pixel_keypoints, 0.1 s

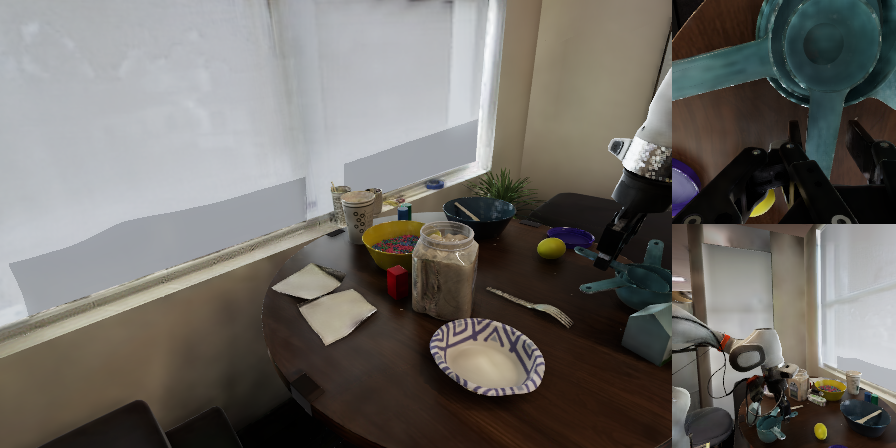R 485 63 636, -3 84 53, -78 31 -54, 39. Camera 420, -9 -91 -39

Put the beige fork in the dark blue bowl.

R800461498774540500761559495
